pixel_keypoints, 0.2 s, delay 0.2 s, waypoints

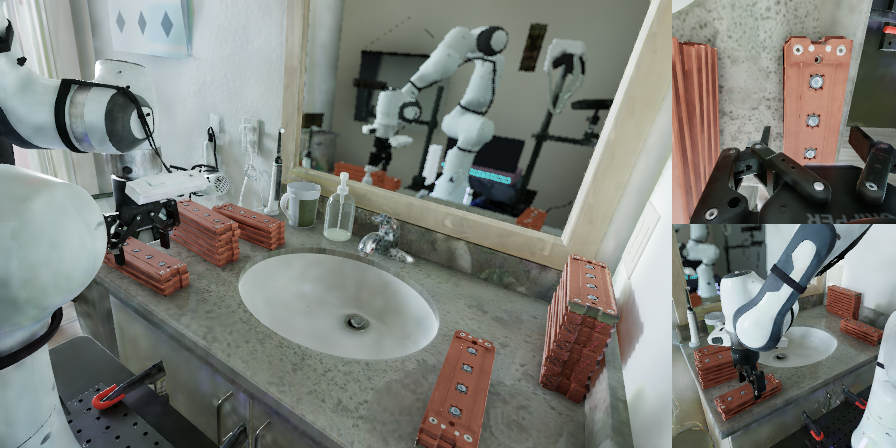R -375 63 690, -10 92 38, -50 28 -82, 88. Camera 401, 11 -92 -38

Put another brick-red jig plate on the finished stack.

R302461499325539477293557525
